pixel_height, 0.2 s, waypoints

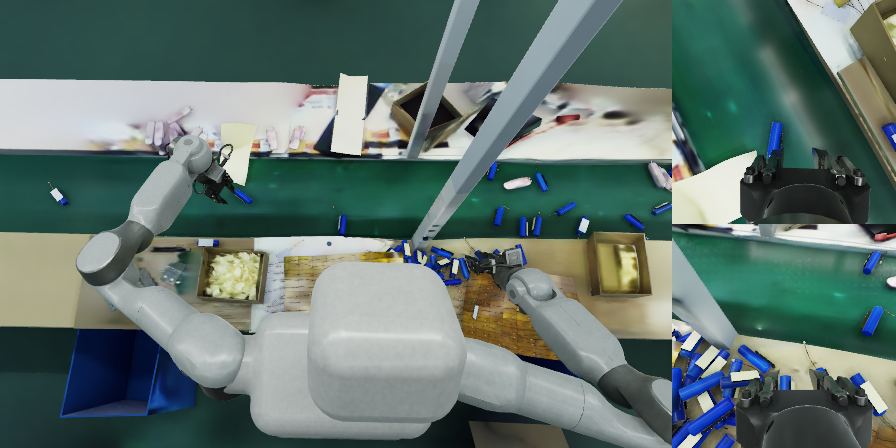R 414 1254 298, -15 87 47, 97 4 23, 42. L -355 1261 495, 12 99 -3, -49 3 -87, 41. Camera 1336, -1 95 30, 100 1 0

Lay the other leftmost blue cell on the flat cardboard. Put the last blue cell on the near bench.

R450256080500499501501 L238189063506514512501
